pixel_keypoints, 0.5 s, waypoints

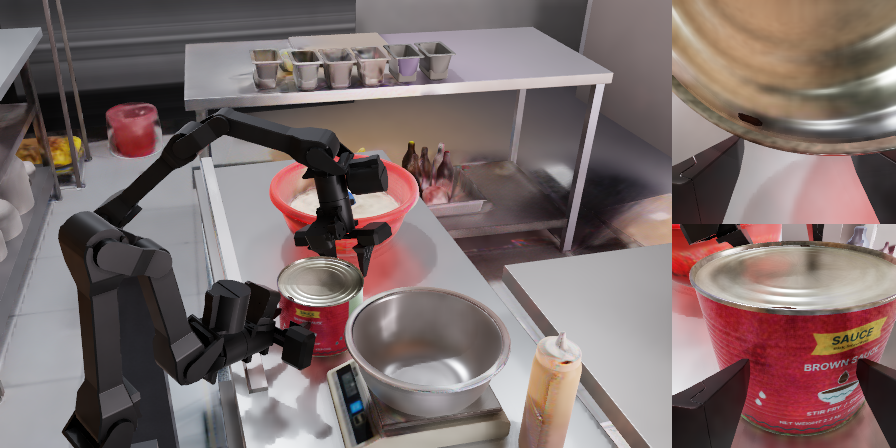R -78 164 1164, 56 -14 82, 81 30 -50, 61. L 25 89 1289, 20 95 24, -83 3 56, 60. Camera 802, 0 -87 -50

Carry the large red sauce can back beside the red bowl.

R409682489436637489472660493 L501480500495570501532570498
